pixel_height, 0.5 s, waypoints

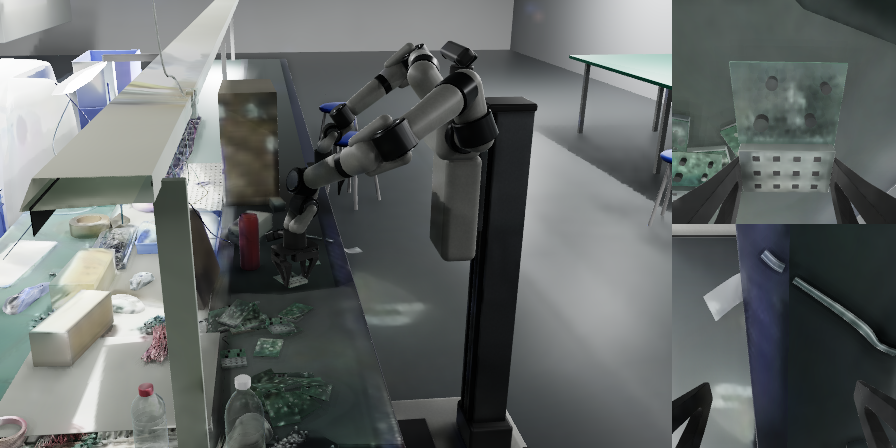R -37 686 2174, 1 100 -2, -99 1 -11, 89. L -101 746 1645, 0 100 1, 81 0 59, 54. Camera 828, 0 34 94, 100 0 0

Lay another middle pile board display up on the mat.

R324192142500500500500 L296279084499499500493
